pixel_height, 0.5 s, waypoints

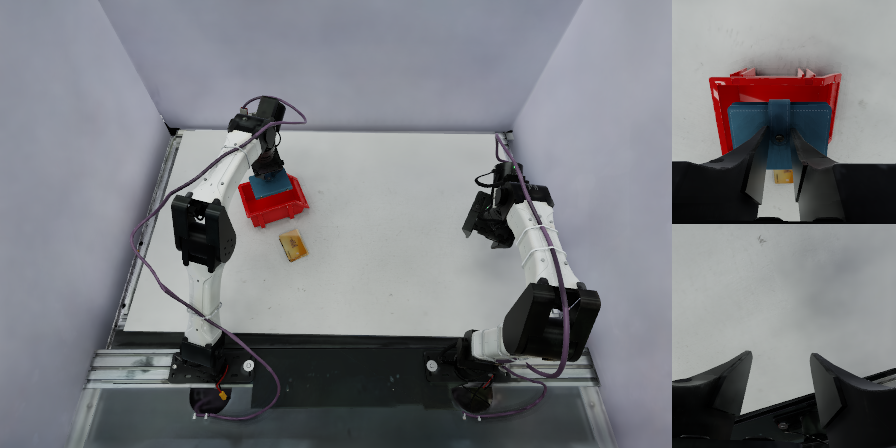R 362 809 445, 16 93 32, 89 0 -45, 60. L -190 803 646, -19 88 44, 93 1 37, 20. Camera 946, 0 86 51, 100 0 0

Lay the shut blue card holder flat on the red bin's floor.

R482238138500500500501 L269185093501502500489
